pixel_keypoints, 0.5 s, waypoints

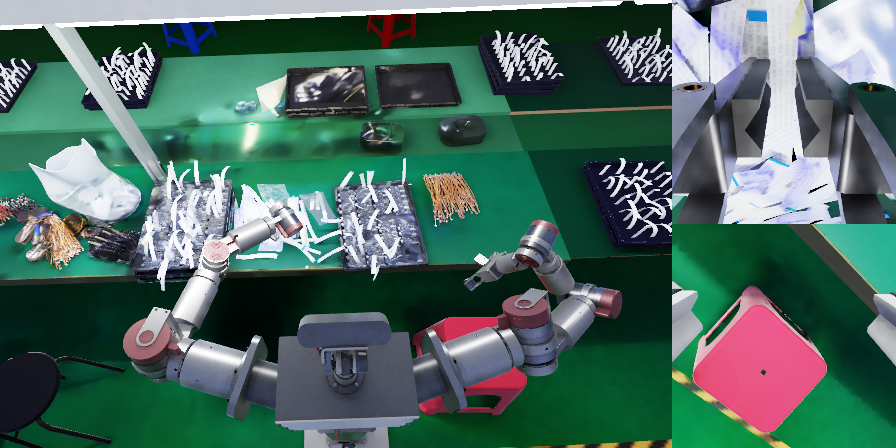R 474 168 1268, -2 24 97, 73 -66 18, 82. L -236 43 1529, -14 27 95, -51 80 -31, 13. Camera 1344, -2 -52 -85

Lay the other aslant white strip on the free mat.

R653567500628588500648558500 L451510482450524485452518482
